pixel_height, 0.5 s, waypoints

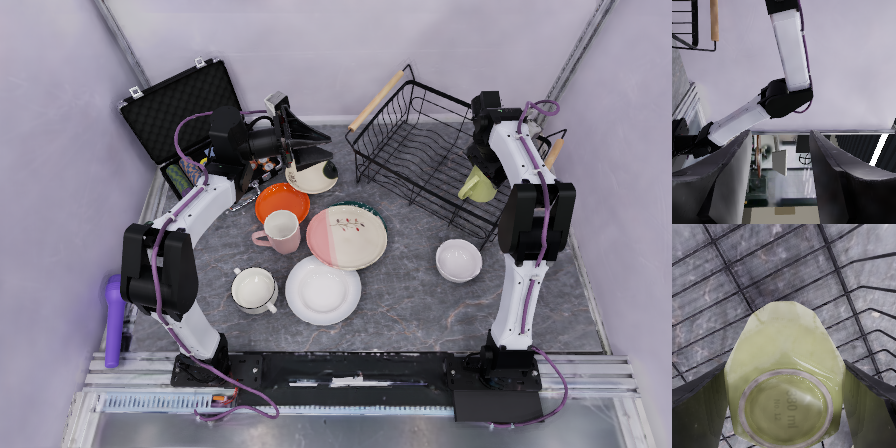R 363 853 620, 46 85 24, 50 -3 -87, 78. L -40 622 525, 98 -2 19, -3 -100 3, 40. Camera 969, -3 87 49, 100 3 0

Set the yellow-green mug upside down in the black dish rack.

R488176108499500500459 L325146348500500500501
